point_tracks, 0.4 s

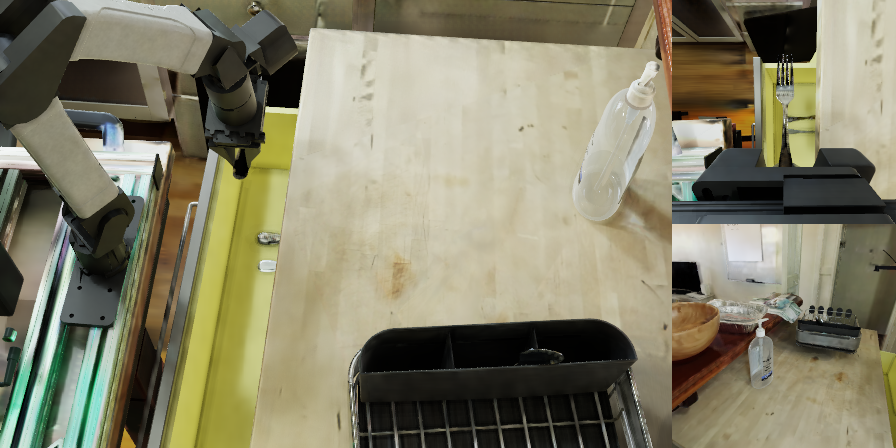R -136 -90 1189, 2 27 96, 100 8 -4, 18. Camera 1001, 0 -54 -84
0: (228.2, 128.4, 1.073)
1: (226.9, 159.5, 1.190)
2: (253.4, 161.6, 1.188)

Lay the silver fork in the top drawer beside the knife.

0: (238.1, 151.1, 1.130)
1: (246.3, 181.5, 1.245)
2: (259.6, 182.3, 1.243)
